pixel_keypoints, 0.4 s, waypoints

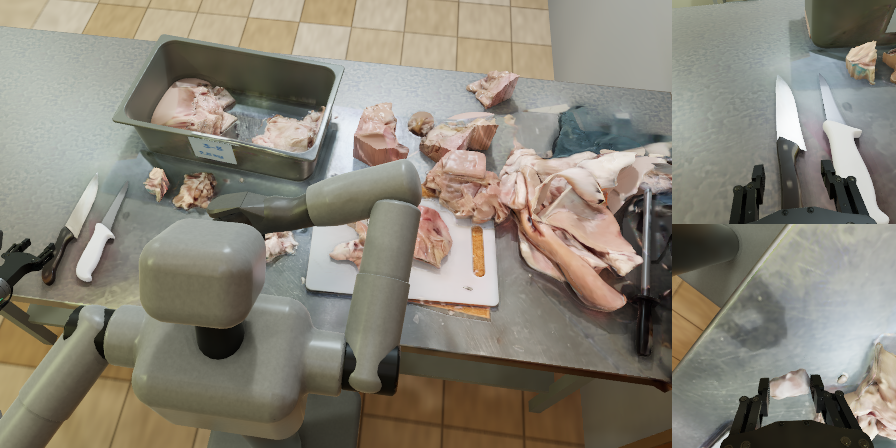R -199 130 1265, -1 50 86, -60 -69 39, 39. L -688 51 1267, 17 -56 81, 98 16 -10, 54. Camera 1218, 0 -50 -87

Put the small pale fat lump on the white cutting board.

R460531507466572513461562501 L170581499220537500188529500
